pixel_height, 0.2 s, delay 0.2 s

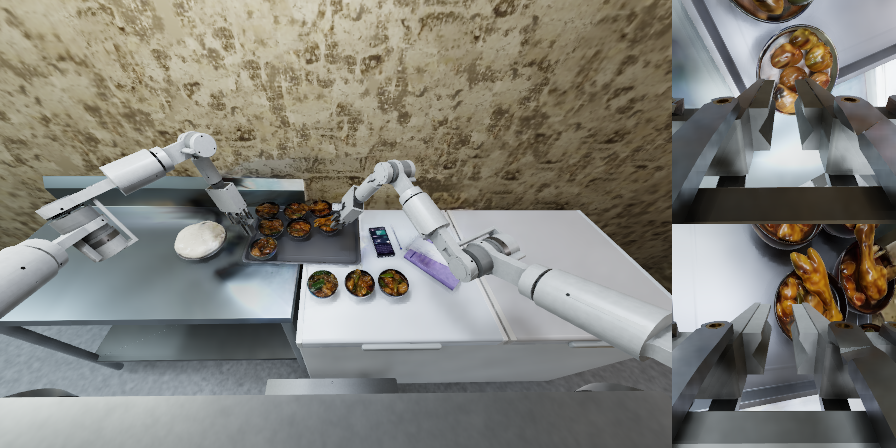R 1 655 624, -37 88 30, 7 -30 95, 16. L -319 649 570, 25 97 -9, 90 -26 -34, 15. Base. Camera 783, 1 73 68, 100 -1 0

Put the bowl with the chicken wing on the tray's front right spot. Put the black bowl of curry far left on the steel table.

R330225105501496500501 L246233110500498500502 B500500500
